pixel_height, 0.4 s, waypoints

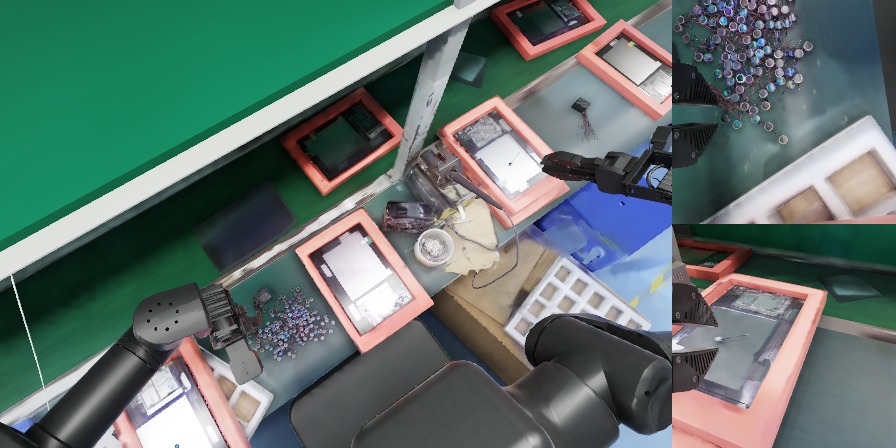R 537 815 433, -56 65 51, 54 76 -36, 20. L -211 884 34, 0 100 1, -90 0 -44, 16. Camera 924, 0 95 32, 100 0 0

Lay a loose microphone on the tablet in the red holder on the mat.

R548164109500500500499 L246331034499500500499
